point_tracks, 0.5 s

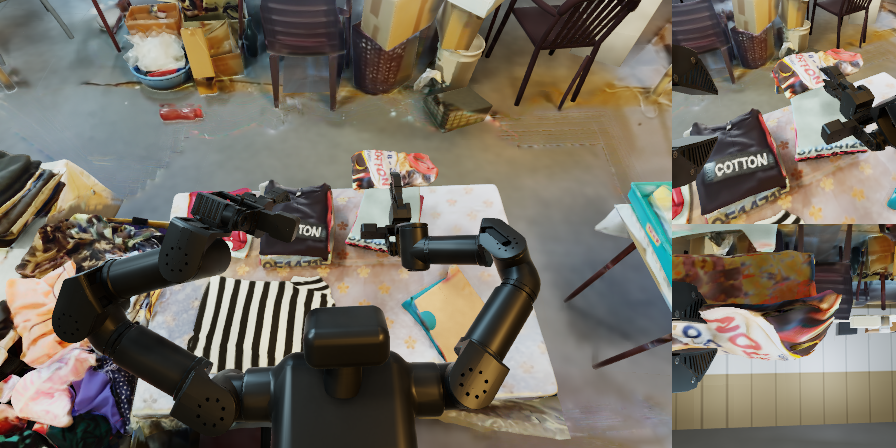R 187 -147 1313, -4 -84 54, 2 -54 -84, 22. L -129 -37 963, 27 -14 95, -31 92 22, 40. Camera 1276, 1 -52 -86
0: (398.7, 208.9, 1.248)
1: (393.2, 182.4, 1.330)
2: (395.0, 174.0, 1.295)
10: (258.3, 213.8, 0.849)
11: (277.8, 219.9, 0.970)
12: (285.0, 196.2, 0.957)

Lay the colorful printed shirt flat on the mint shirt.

0: (397.0, 225.3, 1.296)
1: (392.0, 197.9, 1.374)
2: (392.7, 194.1, 1.357)
10: (258.4, 213.9, 0.849)
11: (277.9, 220.0, 0.970)
12: (285.1, 196.3, 0.957)
